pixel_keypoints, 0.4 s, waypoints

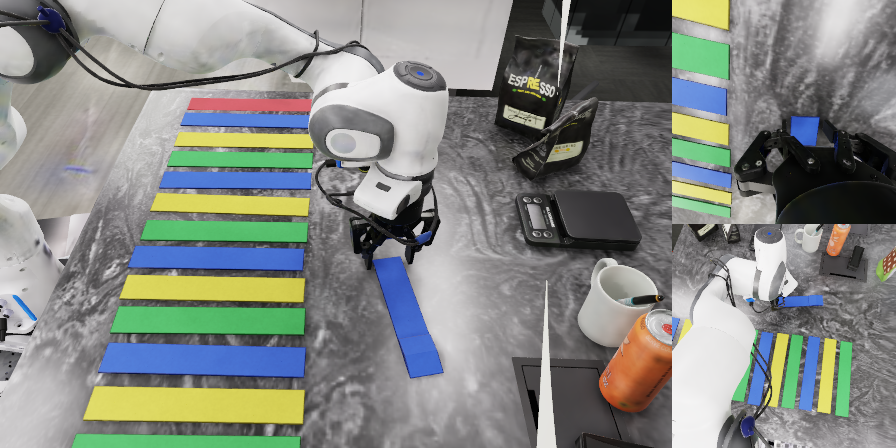R 88 60 941, -4 72 70, 98 -10 16, 66. Camera 711, 1 -72 -70

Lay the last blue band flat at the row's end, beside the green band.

R559477503526561503579551502
